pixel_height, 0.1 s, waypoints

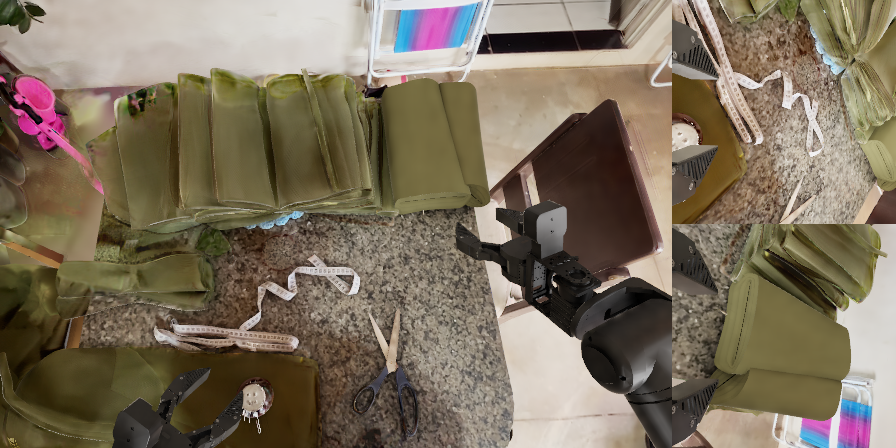R 275 728 298, -27 65 72, 93 -1 36, 80. L -191 736 0, 37 73 58, 85 0 -53, 64. Camera 868, 0 93 37, 100 0 0

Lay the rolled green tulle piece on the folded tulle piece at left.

R477180138502520500499 L222387133500500500501
